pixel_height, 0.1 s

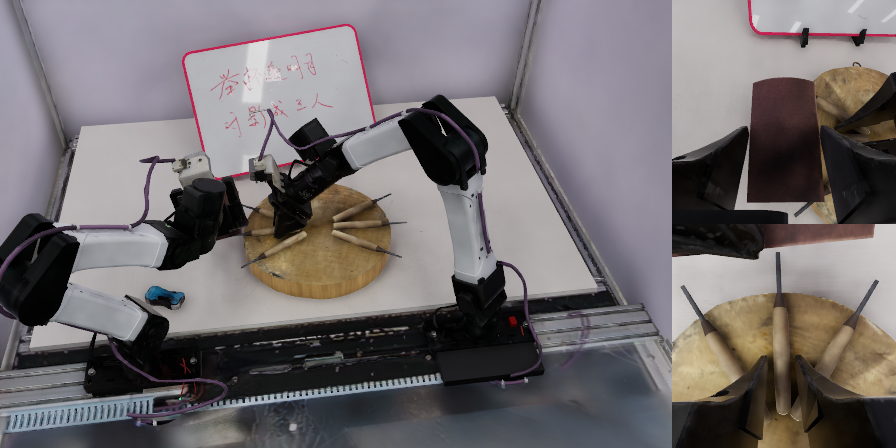R -122 976 1012, -76 64 -11, -13 1 99, 28. L -225 908 986, -2 31 95, 96 -25 10, 66. Camera 1041, 0 69 72, 100 0 0

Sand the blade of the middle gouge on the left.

R276227065500500500490 L221211133500500500480
